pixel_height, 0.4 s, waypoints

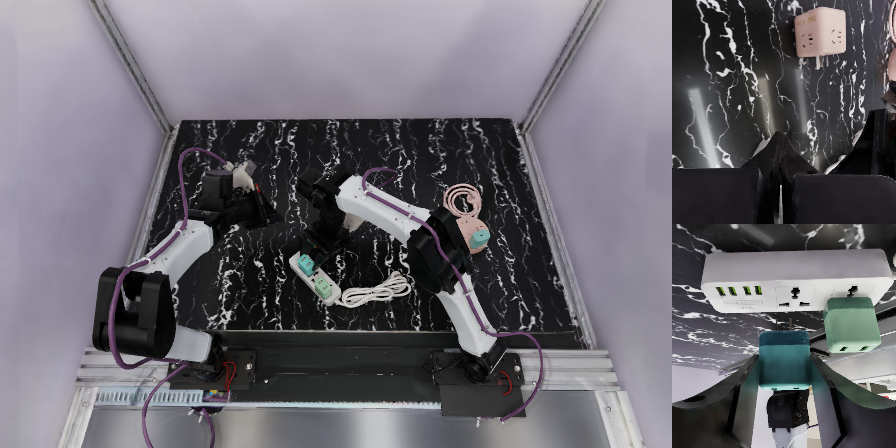R -73 860 395, -20 96 -21, 68 -2 -73, 41. L -156 835 501, 58 60 55, 77 -62 -14, 0. Camera 955, -1 87 50, 100 2 0

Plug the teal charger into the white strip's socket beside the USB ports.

R313264085500500500484 L279217120500500500500
